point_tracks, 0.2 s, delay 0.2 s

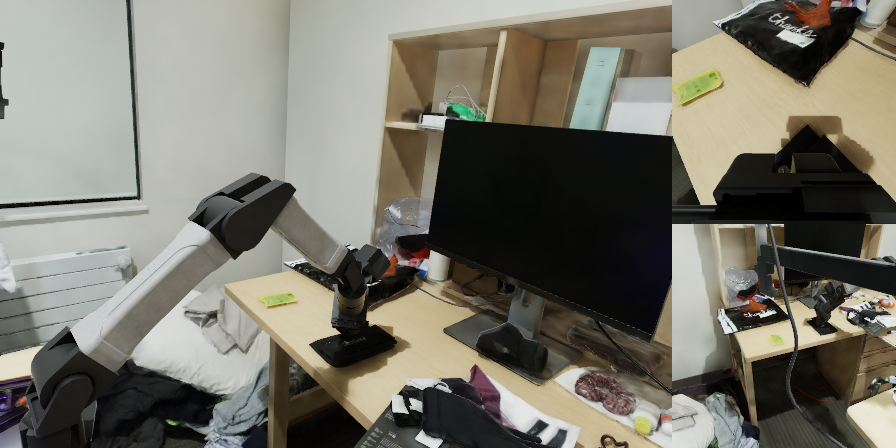R 26 255 919, 0 51 86, 99 10 -6, 0. Camera 509, 7 -96 -27
0: (348.7, 319.3, 0.816)
1: (342.8, 335.0, 0.920)
2: (351.5, 336.0, 0.919)

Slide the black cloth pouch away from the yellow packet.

0: (352.6, 306.9, 0.798)
1: (348.4, 324.8, 0.901)
2: (357.3, 325.7, 0.899)
